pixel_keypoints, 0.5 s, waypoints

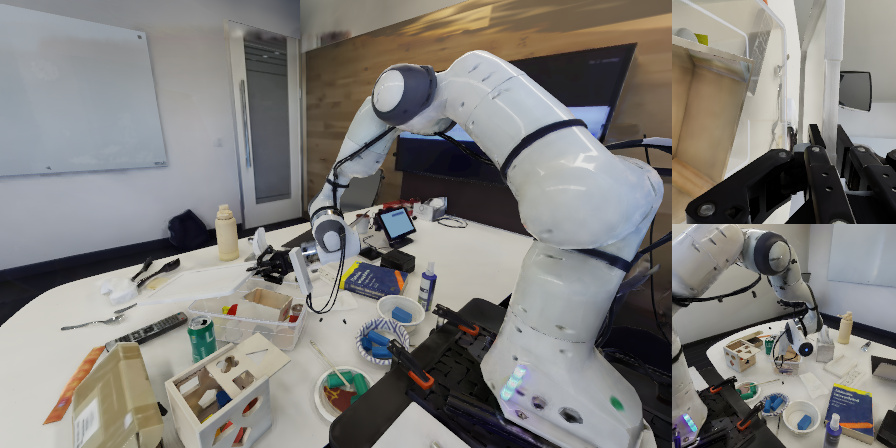R -261 147 829, -96 28 -2, -26 -93 -26, 13. Camera 610, 3 -94 -34

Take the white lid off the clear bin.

R420553528387580523383572527
